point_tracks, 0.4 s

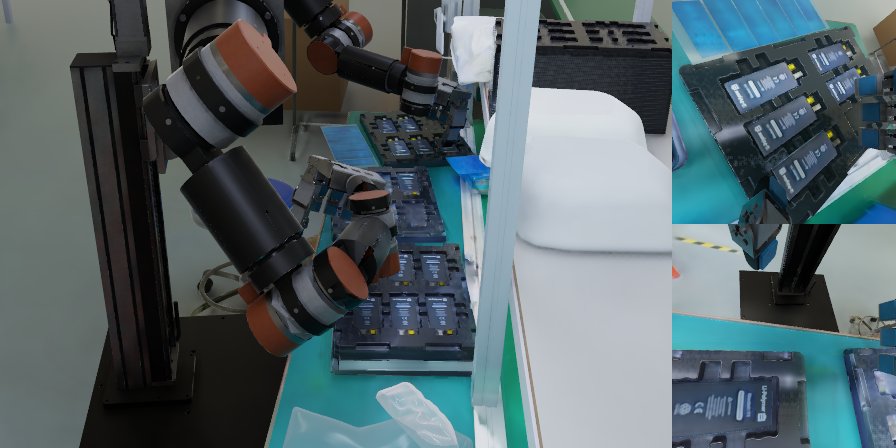R -46 5 1649, -35 90 25, -45 7 -89, 137, tips -101 -34 150, -160 -196 130, -132 -216 127, -102 -232 126. L 257 -228 2154, -19 85 49, -21 -52 82, 110, tips -103 45 145, -137 175 141, -109 193 139, -76 202 138. Base. Camera 872, 0 -88 -47
0: (333.9, 169.0, 1.618)
1: (330.5, 223.8, 1.719)
2: (291.2, 230.1, 1.579)
3: (-0.101, -0.034, 0.150)
4: (-0.160, -0.196, 0.130)
5: (-0.132, -0.216, 0.127)
6: (-0.102, -0.232, 0.126)
10: (451.8, 87.7, 2.095)
11: (431.5, 121.3, 2.208)
12: (447.9, 144.2, 2.100)
13: (-0.103, 0.045, 0.145)
14: (-0.137, 0.175, 0.141)
15: (-0.109, 0.193, 0.139)
16: (-0.076, 0.202, 0.138)
base: (0.000, 0.000, 0.000)

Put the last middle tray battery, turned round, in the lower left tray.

0: (333.9, 169.1, 1.618)
1: (330.7, 223.9, 1.719)
2: (290.9, 230.2, 1.578)
3: (-0.101, -0.034, 0.149)
4: (-0.160, -0.195, 0.131)
5: (-0.132, -0.215, 0.127)
6: (-0.102, -0.231, 0.126)
10: (451.6, 86.9, 2.091)
11: (431.5, 120.2, 2.206)
12: (447.3, 143.7, 2.095)
13: (-0.103, 0.046, 0.145)
15: (-0.109, 0.193, 0.140)
16: (-0.076, 0.201, 0.138)
